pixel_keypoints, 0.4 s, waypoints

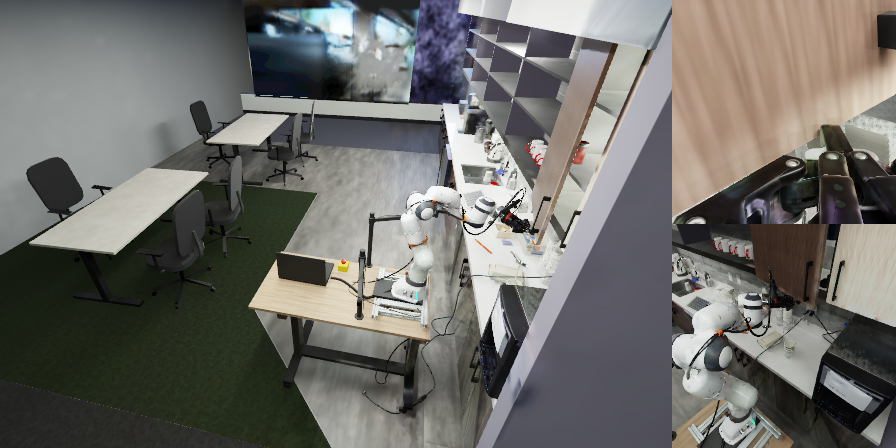R 1074 48 1859, 58 54 -61, -81 48 -35, 0. Camera 1646, 0 -84 -54

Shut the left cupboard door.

R690492493711507489709508491
